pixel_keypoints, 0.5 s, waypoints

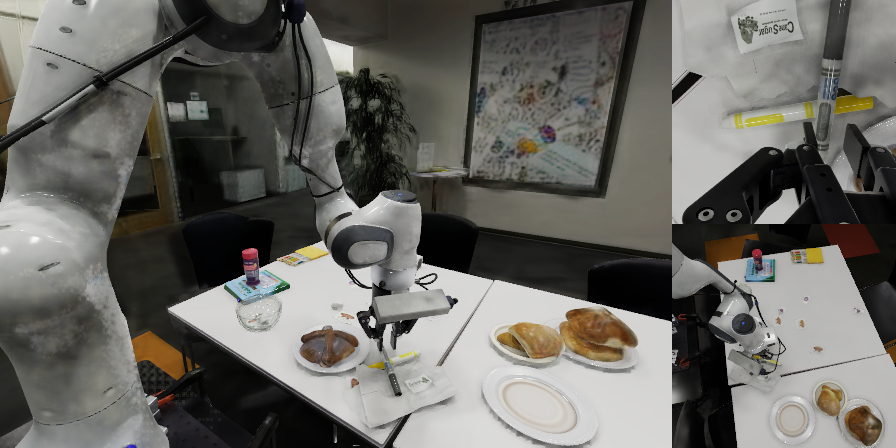R 112 265 735, 1 92 40, -99 8 -15, 28. Camera 534, -3 -96 -29

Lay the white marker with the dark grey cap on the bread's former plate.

R551632515557696510540699512
